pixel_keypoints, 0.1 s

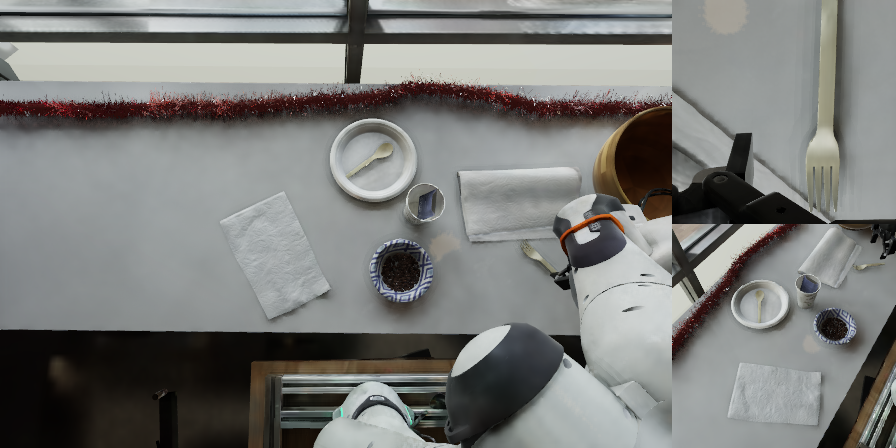R 520 86 854, 0 19 98, -68 72 -14, 88. Camera 940, 0 -19 -98

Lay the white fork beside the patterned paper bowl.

R761548507734541502717573509
